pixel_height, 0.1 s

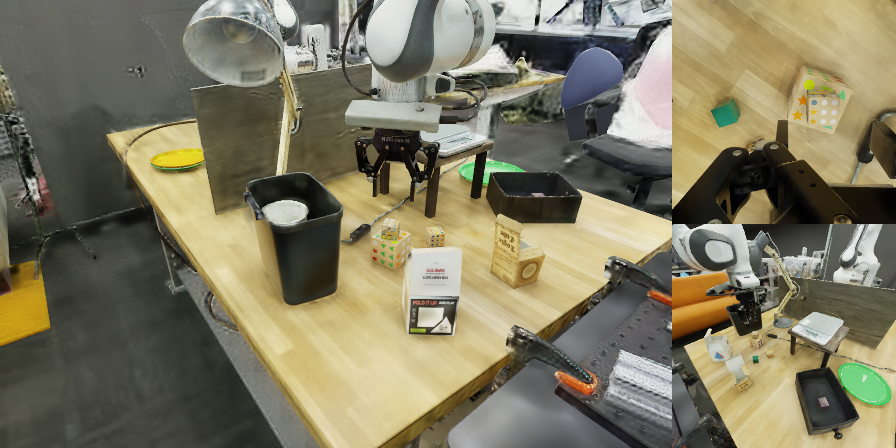R 96 327 681, 0 100 0, -94 0 34, 62. Camera 476, -1 49 87, 100 2 0

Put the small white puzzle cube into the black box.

R388208115500500500499
